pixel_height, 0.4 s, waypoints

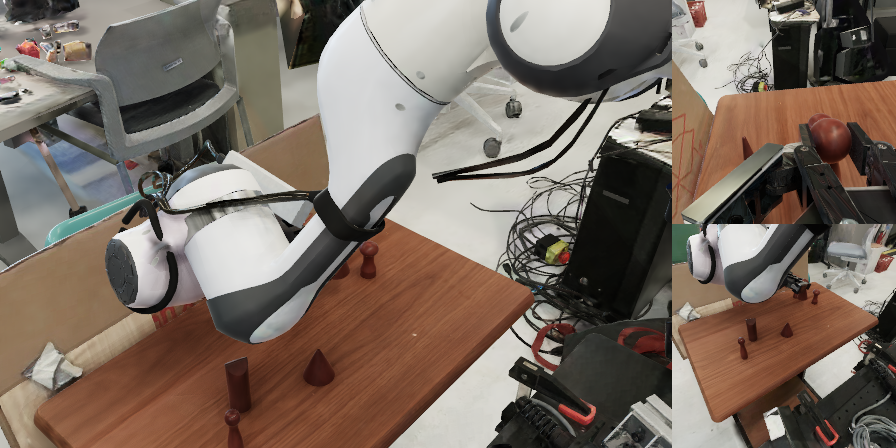R -1 608 808, 63 39 67, 72 4 -69, 31. Camera 703, 0 58 81, 100 0 0

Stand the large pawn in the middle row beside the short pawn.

R333260069495500499469
